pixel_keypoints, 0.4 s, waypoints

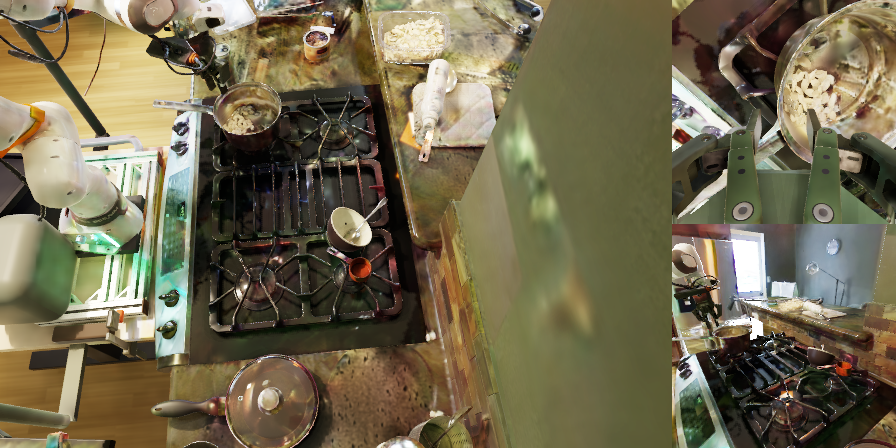R -310 -359 1239, 18 58 80, 83 35 -44, 40. Camera 1110, -1 -45 -89

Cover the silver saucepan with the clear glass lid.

R363289412368338429397357414
